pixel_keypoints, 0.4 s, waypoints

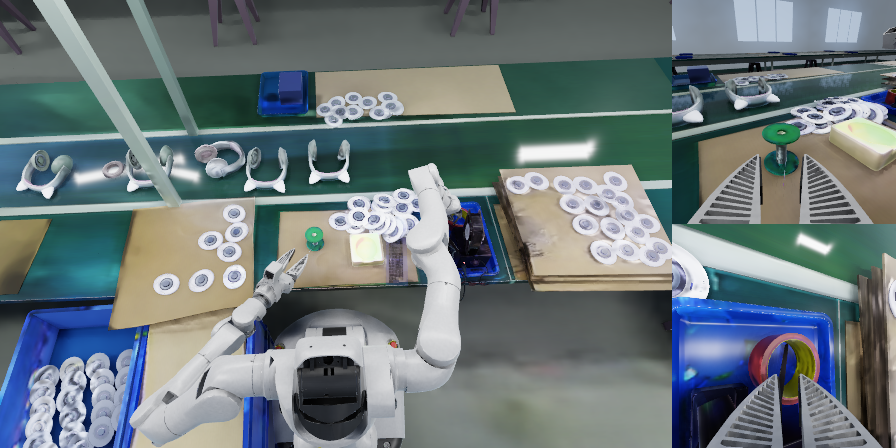R 458 -30 1581, 51 28 81, 85 -32 -43, 20. L -133 113 1485, 43 -54 72, 89 37 -26, 45. Camera 1414, -3 -53 -85

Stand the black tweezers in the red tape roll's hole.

R603468469606487472619480469 L446578500472553499455541501
